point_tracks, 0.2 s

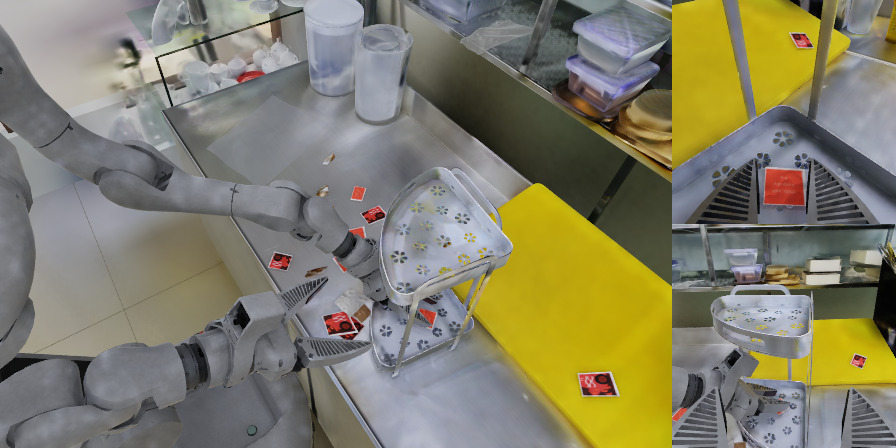R 11 141 743, 78 -14 61, 53 68 -51, 119. L 198 189 1024, 73 60 33, -32 73 -60, 50. Camera 983, 0 -63 -78
0: (278.1, 335.3, 0.670)
1: (320.7, 280.7, 0.778)
2: (367.9, 349.2, 0.707)
10: (388.8, 280.2, 0.984)
11: (423.8, 324.8, 1.003)
12: (430.5, 297.7, 1.045)

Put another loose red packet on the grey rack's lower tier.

10: (373.8, 270.9, 0.975)
11: (408.9, 316.5, 0.994)
12: (416.4, 289.0, 1.037)
